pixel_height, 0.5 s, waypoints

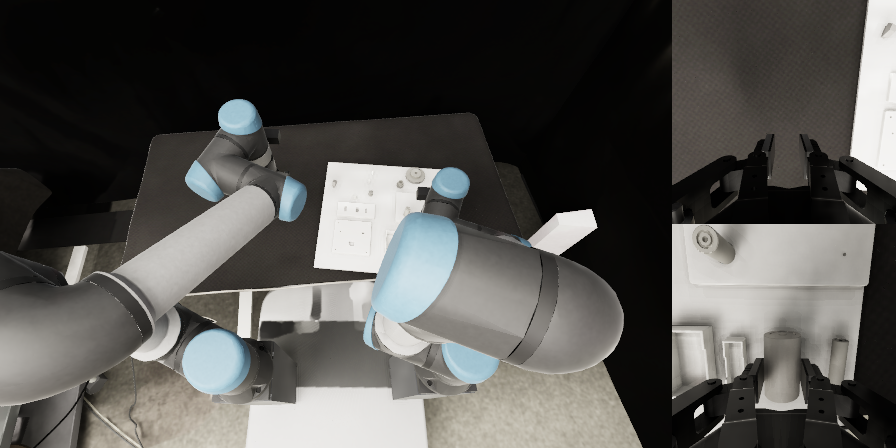R 234 905 428, -1 100 -1, 99 0 -10, 31. L -194 768 518, 0 100 9, 100 0 -5, 23. Camera 949, -2 88 47, 100 2 0

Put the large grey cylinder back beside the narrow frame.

R424240049501500500511 L269190181500500500499
